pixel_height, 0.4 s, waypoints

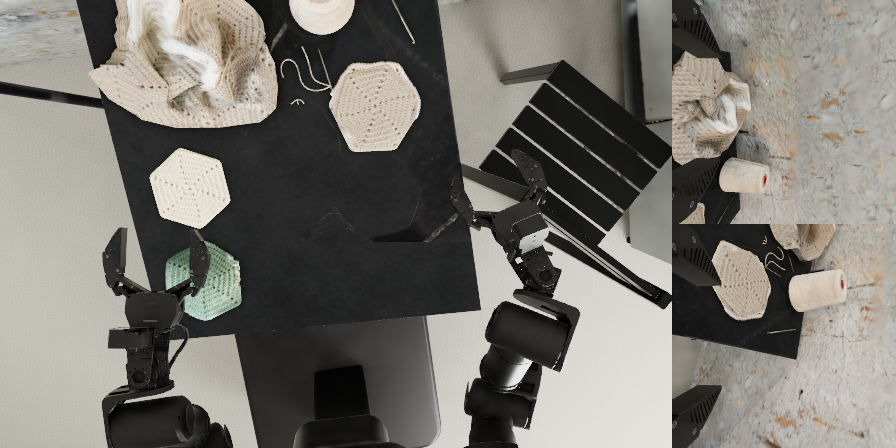R 295 1044 -83, -33 57 75, 92 -1 40, 108. L -261 919 -170, 2 25 97, 100 -1 -2, 108. Camera 1194, 3 98 -19, 100 -3 0

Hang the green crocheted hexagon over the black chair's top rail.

R464168146504485491500 L156217285502500500500
